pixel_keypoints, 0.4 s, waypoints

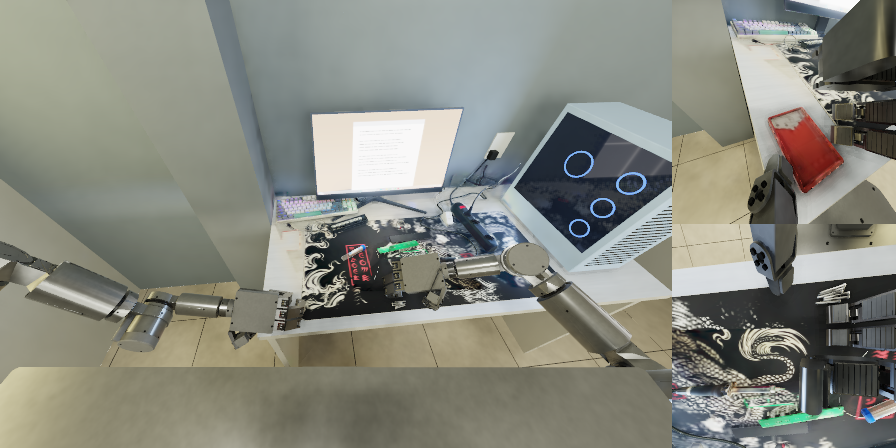R 237 216 707, 28 63 72, 79 28 -55, 59, tips -60 -58 142, -74 -124 141, -51 -145 139, -5 -90 65. L -175 263 679, -12 32 94, 94 -27 21, 66, tips -57 74 135, -70 148 128, -49 175 130, -11 105 32. Base. Camera 696, 1 -69 -72

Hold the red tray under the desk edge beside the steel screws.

R575577500563595504591614496t500500500i500501500m500500500r500500500 L436635501455625499429639503t500501499m507486499r500500500 B500500500
